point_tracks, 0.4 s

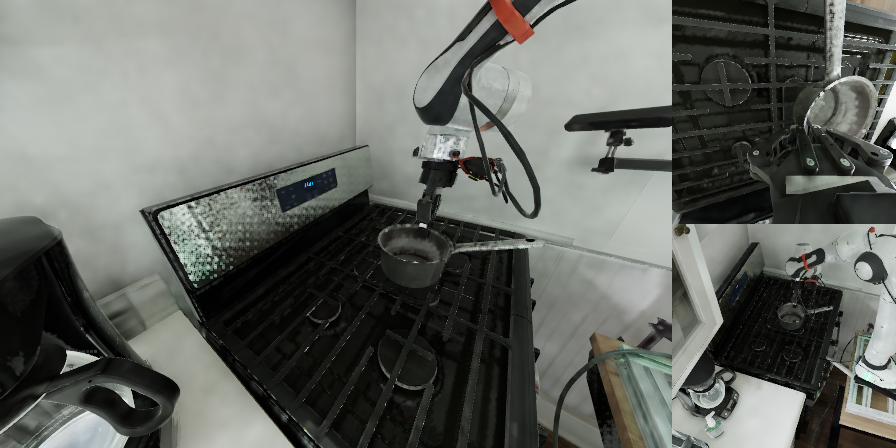R 213 20 526, -12 95 27, -59 15 -79, 8. Camera 444, -4 -88 -48
0: (435.4, 182.9, 0.494)
1: (424.7, 231.3, 0.537)
2: (421.7, 233.3, 0.515)

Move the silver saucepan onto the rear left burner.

0: (433.0, 182.2, 0.491)
1: (422.0, 231.1, 0.531)
2: (419.7, 232.6, 0.515)
